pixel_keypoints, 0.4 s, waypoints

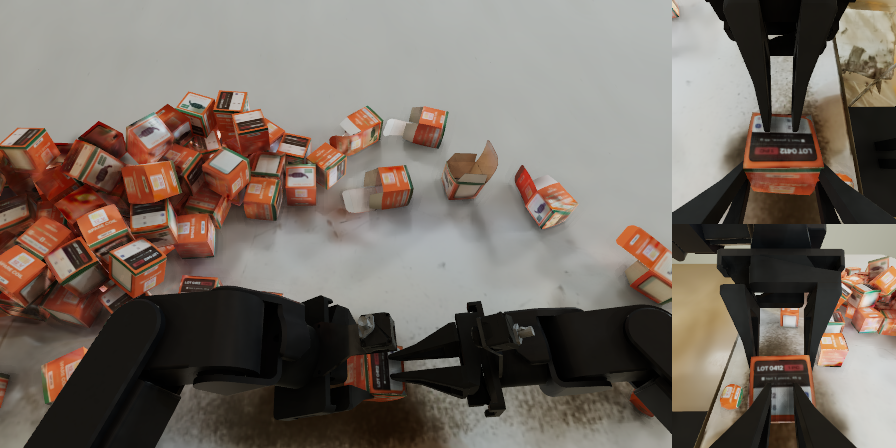R 68 149 436, -97 15 17, -4 -85 52, 16. L 26 155 440, 67 38 64, 3 85 -53, 47. Camera 579, 4 -53 -84

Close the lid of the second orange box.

R717687462595731466589683462 L432687497522764501519675494
